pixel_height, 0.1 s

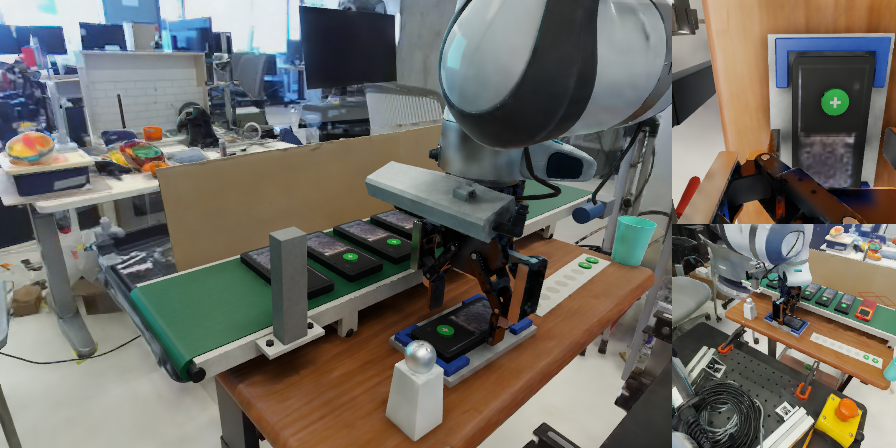R 144 274 406, 0 100 0, -60 0 80, 76. Camera 295, 1 37 93, 100 -2 0

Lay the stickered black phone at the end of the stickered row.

R465322022500500500499
